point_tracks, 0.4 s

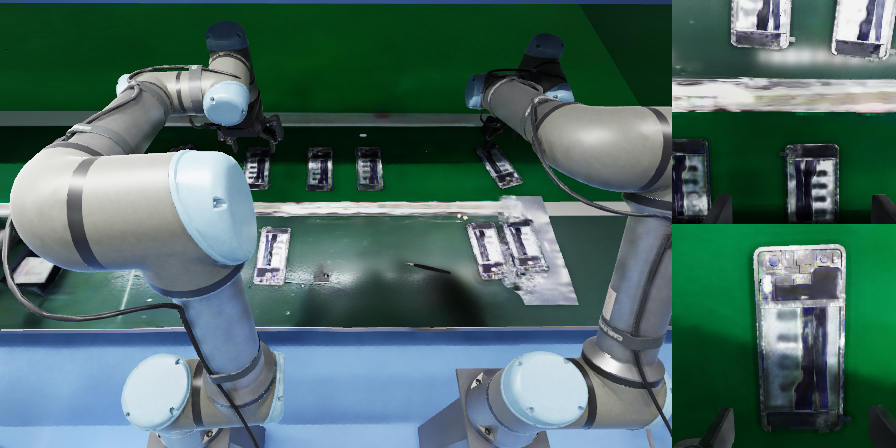R 476 -239 1188, 0 54 84, -95 25 -17, 87. L -202 -183 1018, -1 54 84, -100 1 -1, 88. Camera 928, 1 -54 -84
0: (515.2, 109.3, 1.087)
1: (516.1, 137.5, 1.197)
2: (483.4, 145.6, 1.179)
10: (246.3, 113.2, 0.918)
11: (233.2, 150.5, 1.018)
12: (276.5, 150.2, 1.019)

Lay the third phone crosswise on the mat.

0: (513.0, 135.1, 1.117)
1: (514.1, 160.3, 1.227)
2: (482.1, 168.6, 1.209)
10: (246.3, 113.2, 0.918)
11: (233.2, 150.5, 1.018)
12: (276.5, 150.3, 1.019)
